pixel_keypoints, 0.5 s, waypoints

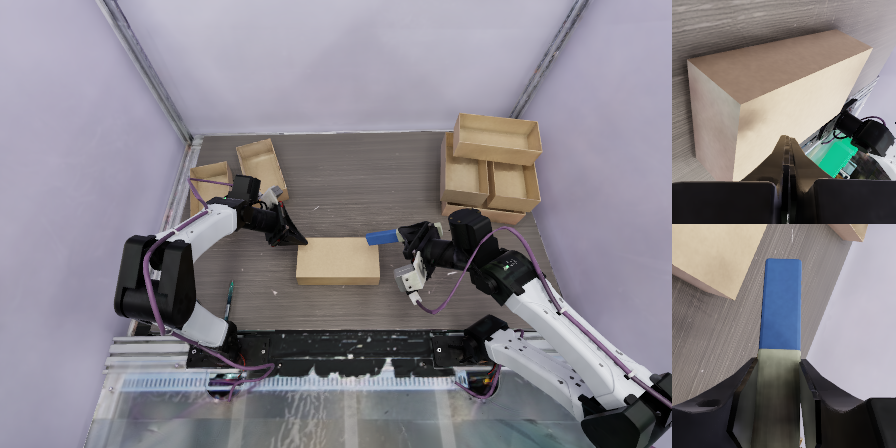R 158 31 745, -72 -6 69, -40 -78 -49, 31. L -90 42 855, 73 19 65, 63 -55 -55, 0. Camera 856, -3 -49 -87

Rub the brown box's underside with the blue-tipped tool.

R592479667545489593546478631 L412527479454533491451542486
